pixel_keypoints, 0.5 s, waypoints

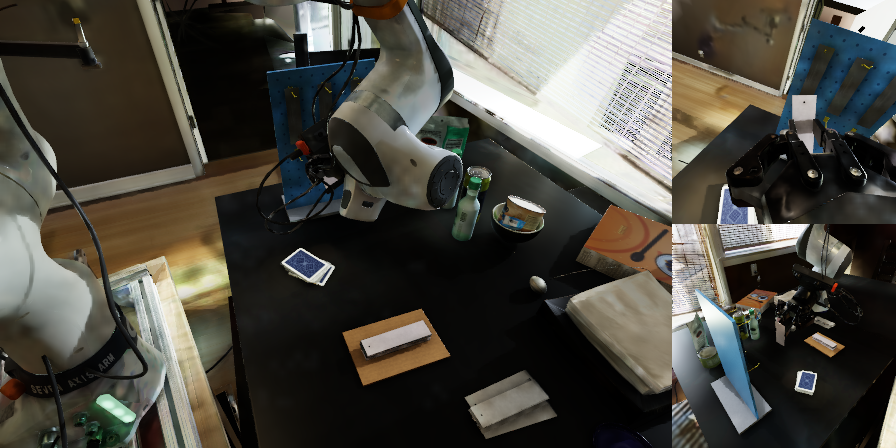R -35 -138 736, -50 -26 83, 76 -60 27, 30. Camera 626, -2 -76 -65

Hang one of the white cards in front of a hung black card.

R491385527464359521473354509
